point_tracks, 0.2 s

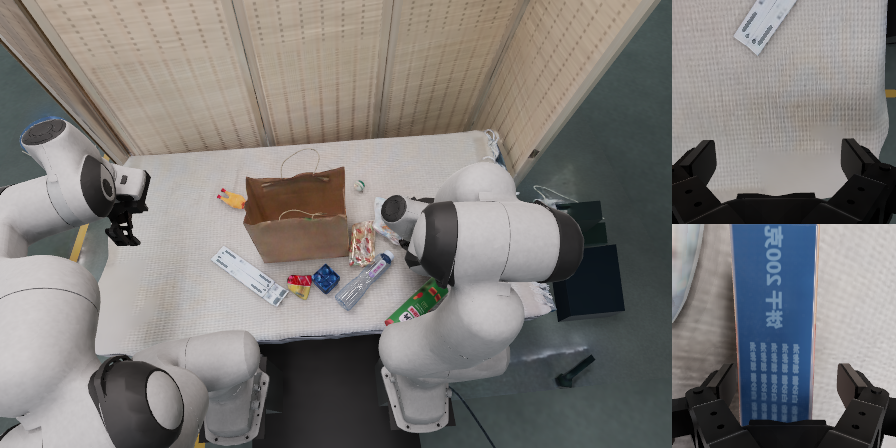R 287 48 1176, 46 26 85, 80 -53 -27, 70. L -471 4 900, 2 47 88, 4 88 -47, 85. Camera 1132, -1 -47 -88
0: (417.0, 229.9, 1.074)
1: (415.1, 246.7, 1.188)
2: (440.1, 231.8, 1.164)
10: (112.5, 199.0, 0.795)
11: (134.8, 245.4, 0.876)
12: (144.0, 206.8, 0.925)

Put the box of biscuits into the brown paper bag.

0: (417.0, 230.6, 1.086)
1: (414.7, 247.1, 1.201)
2: (439.8, 232.9, 1.176)
10: (112.5, 198.9, 0.795)
11: (134.9, 245.4, 0.875)
12: (144.0, 206.8, 0.925)
